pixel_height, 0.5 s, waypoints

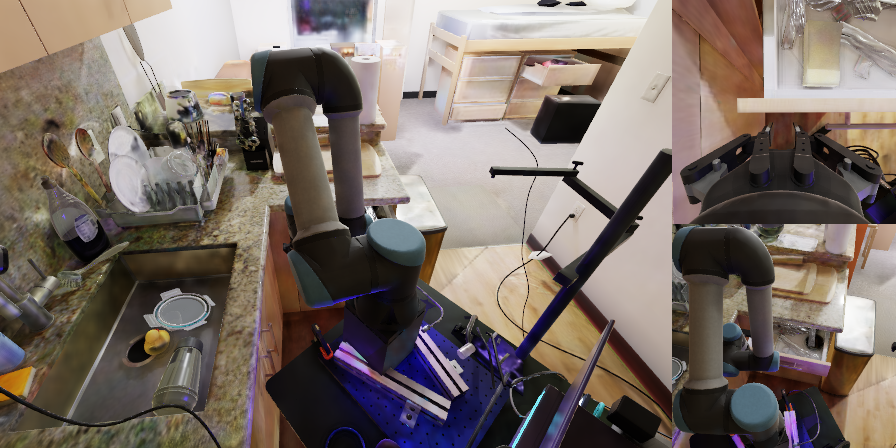R -111 789 759, -2 98 22, 99 -1 11, 30. Camera 882, 0 64 77, 100 0 0

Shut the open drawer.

R305263068499500500499
